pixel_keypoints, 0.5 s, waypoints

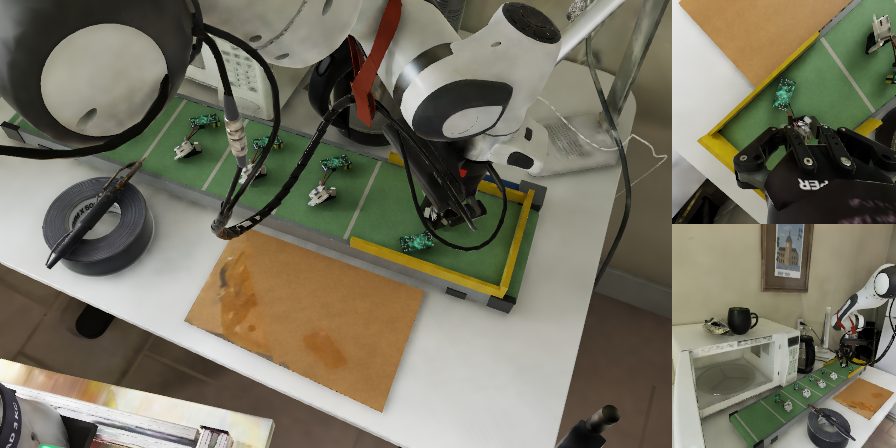R 147 -16 897, -16 57 81, -44 -77 45, 32. Camera 818, 0 -53 -85

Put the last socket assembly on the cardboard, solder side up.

R622395466600485478593469462
